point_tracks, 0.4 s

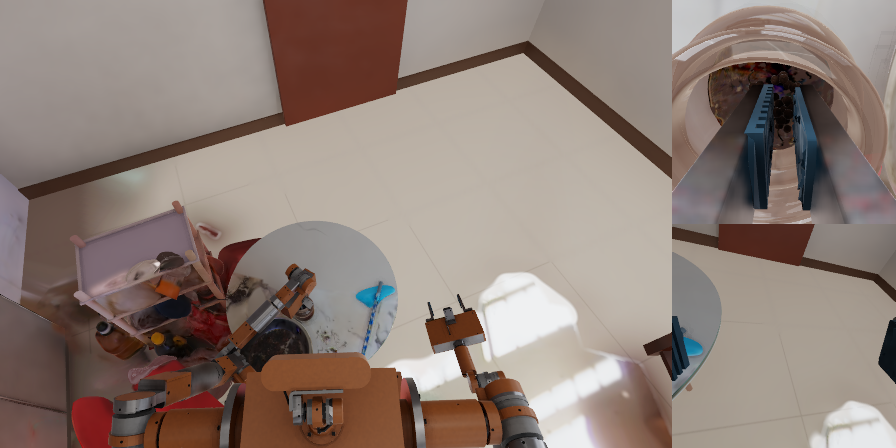R 357 261 1270, -4 -59 81, 94 -30 -17, 88. L -130 309 1452, 2 56 83, -54 70 -46, 9. Camera 1470, -2 -55 -83
0: (455.1, 333.1, 1.173)
1: (428.5, 307.6, 1.279)
2: (460.9, 298.9, 1.260)
10: (298.1, 292.9, 1.353)
11: (299.3, 309.3, 1.445)
12: (303.7, 303.2, 1.459)

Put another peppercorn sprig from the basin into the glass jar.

10: (296.0, 288.2, 1.318)
11: (296.3, 306.4, 1.408)
12: (302.5, 298.0, 1.427)
